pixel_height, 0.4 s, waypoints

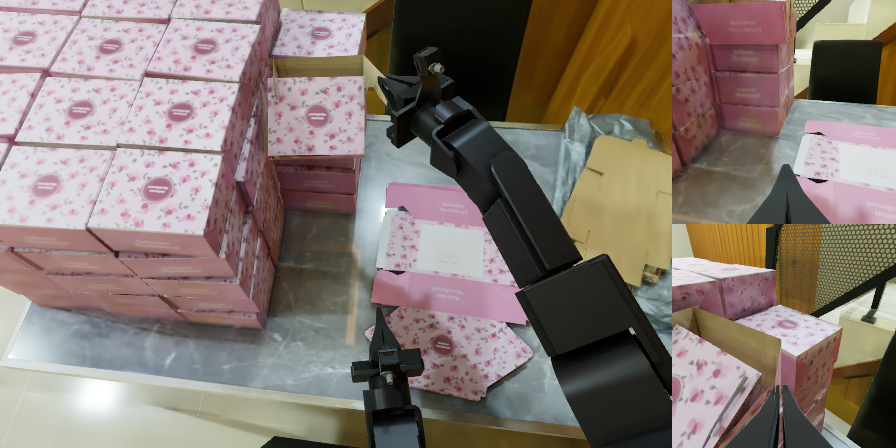R 40 518 508, -58 9 81, 81 1 59, 2. L 24 704 215, -9 -1 100, 100 -1 9, 0. Camera 834, -5 88 47, 100 6 0

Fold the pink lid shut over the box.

R385083315500500500498 L379315131
